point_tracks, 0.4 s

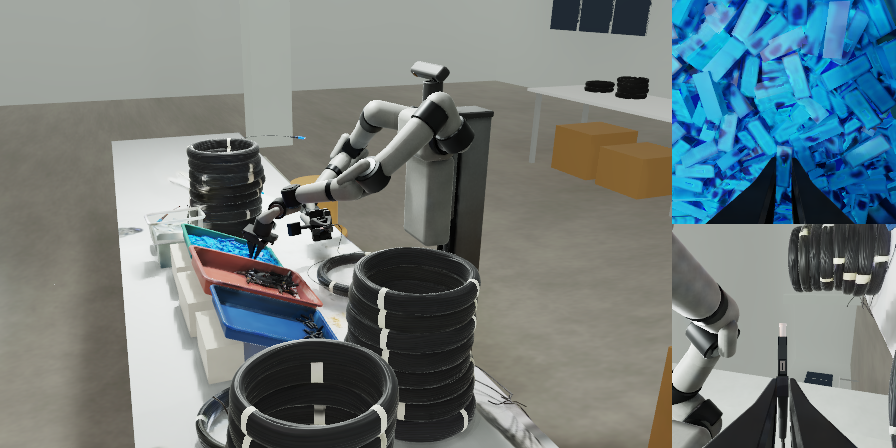R -29 8 1979, 26 5 -96, 14 99 9, 7. L -261 106 1984, -33 88 35, 93 37 -6, 9. Camera 844, 0 -94 -34
0: (317.9, 224.5, 2.095)
1: (326.2, 222.1, 1.978)
2: (327.4, 230.7, 1.981)
10: (264.1, 224.1, 1.942)
11: (257.5, 259.3, 1.983)
12: (248.9, 255.8, 1.985)

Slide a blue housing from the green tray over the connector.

0: (318.0, 224.5, 2.095)
1: (326.4, 223.3, 1.979)
2: (327.2, 229.6, 1.980)
10: (270.3, 215.4, 1.925)
11: (260.4, 249.2, 1.971)
12: (253.9, 245.9, 1.973)
